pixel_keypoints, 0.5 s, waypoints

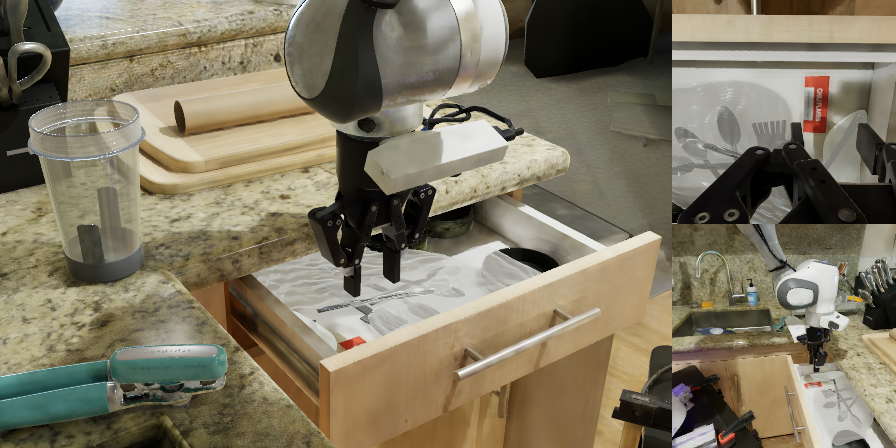R 37 55 859, 0 89 46, -83 25 -50, 46. Camera 590, 0 -89 -46

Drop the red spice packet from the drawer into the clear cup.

R539544541562673540509705540
